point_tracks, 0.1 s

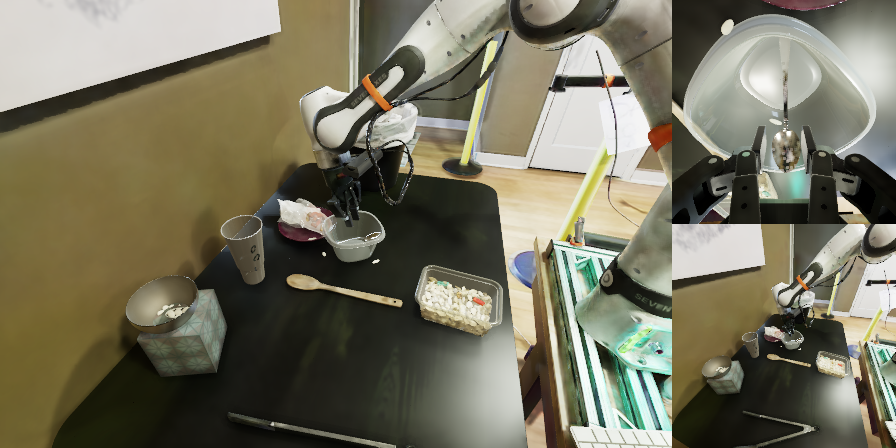R 46 -12 904, 29 86 42, 53 -51 67, 35. Camera 637, -3 -80 -59
0: (340.1, 180.1, 0.853)
1: (347.3, 224.7, 0.885)
2: (357.2, 214.7, 0.923)

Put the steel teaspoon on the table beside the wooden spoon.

0: (343.6, 195.7, 0.874)
1: (351.0, 238.6, 0.906)
2: (360.2, 228.1, 0.944)
